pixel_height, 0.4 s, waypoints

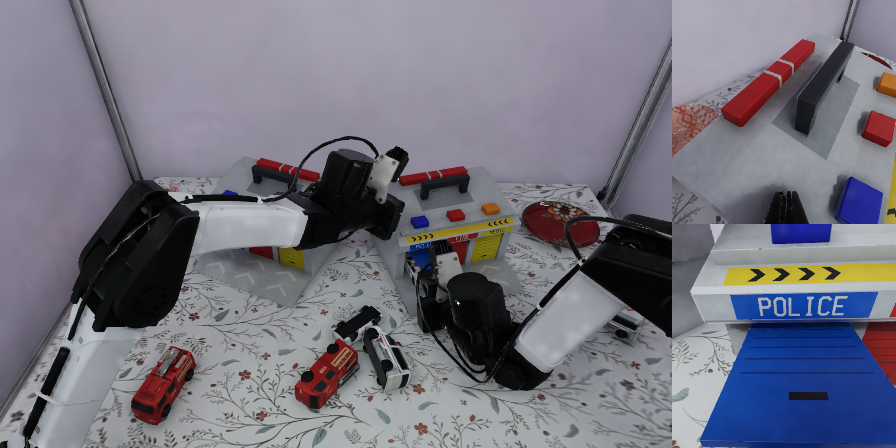R 158 608 556, -26 31 92, 96 -1 27, 0. L 105 508 656, 64 42 65, 71 0 -70, 0. Camera 657, -1 64 77, 100 1 0

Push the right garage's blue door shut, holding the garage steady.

R417273031497501498500 L393222118494500507500
